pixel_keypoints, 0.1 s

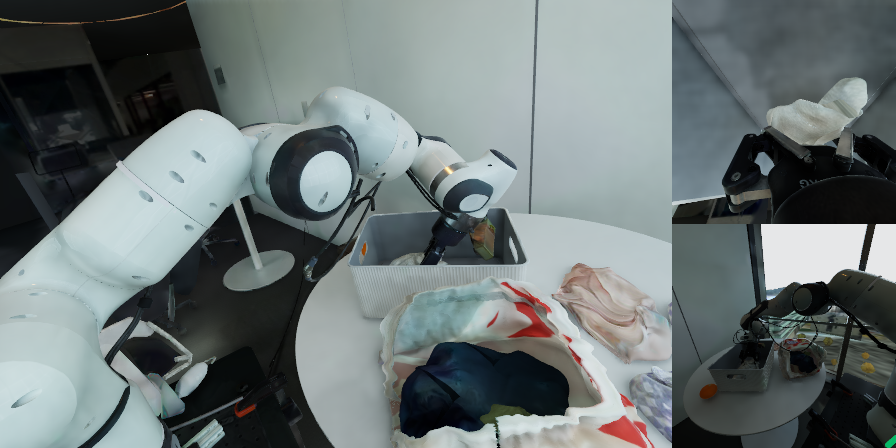R 230 113 886, -33 72 61, -43 47 -77, 87. Camera 556, -20 -90 -40

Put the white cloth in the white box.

R595493470588532469572566466
